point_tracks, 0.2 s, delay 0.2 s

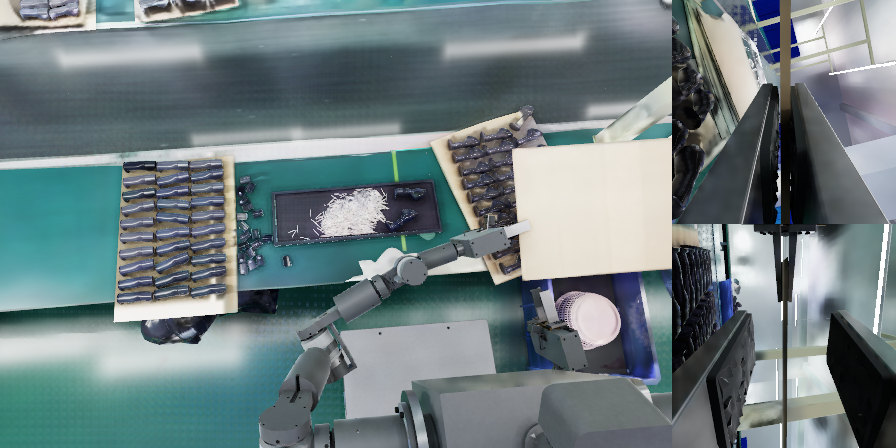R 492 171 1025, -28 -96 1, 2 -2 -100, 31. L 451 5 1030, 94 -33 3, 3 -2 -100, 3. Camera 1139, 0 -27 -96
0: (555.5, 343.4, 1.024)
1: (535.9, 293.6, 1.050)
2: (546.6, 296.7, 1.000)
10: (476.5, 242.7, 1.026)
11: (525.2, 226.2, 1.018)
12: (520.8, 226.3, 1.041)

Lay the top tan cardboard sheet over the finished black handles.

0: (555.5, 343.4, 1.024)
1: (536.1, 293.7, 1.050)
2: (546.4, 296.7, 1.000)
10: (456.5, 237.7, 1.019)
11: (506.0, 220.8, 1.006)
12: (503.4, 221.9, 1.025)
